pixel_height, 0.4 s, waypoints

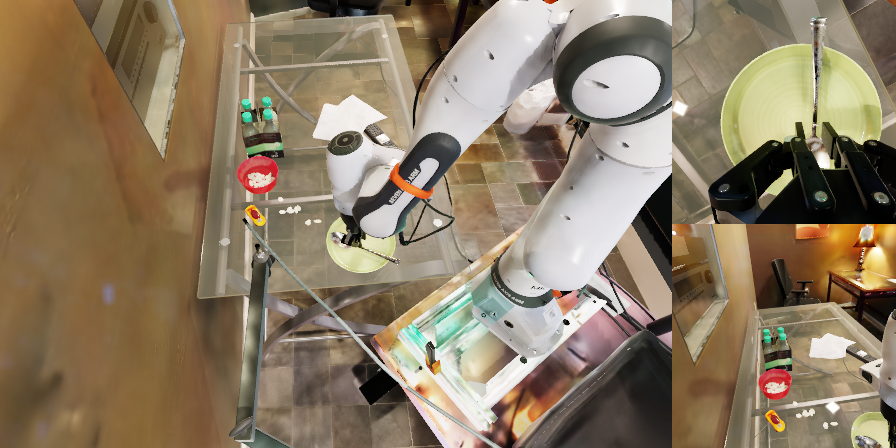R 61 851 477, 13 99 -5, -44 1 -90, 24. Camera 898, 0 85 53, 100 0 0

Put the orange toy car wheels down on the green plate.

R363241054498500500500
